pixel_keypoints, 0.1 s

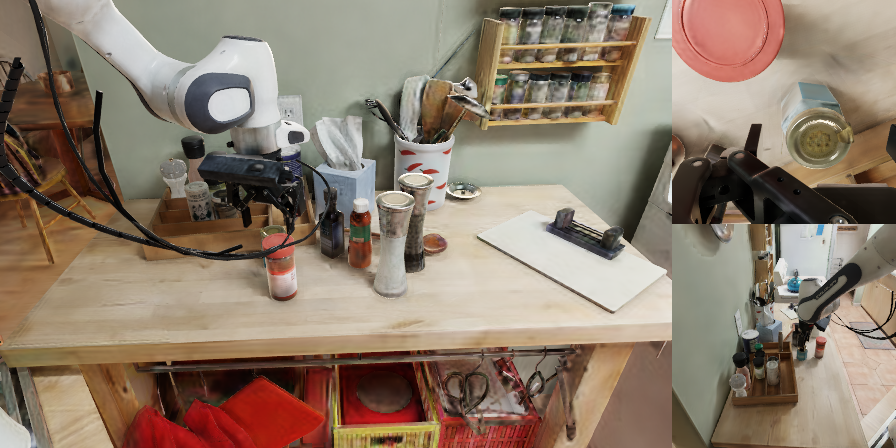R -130 11 813, 3 86 51, -95 -14 29, 88. Camera 510, -3 -86 -51

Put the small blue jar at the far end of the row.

R430438516461525517414514514
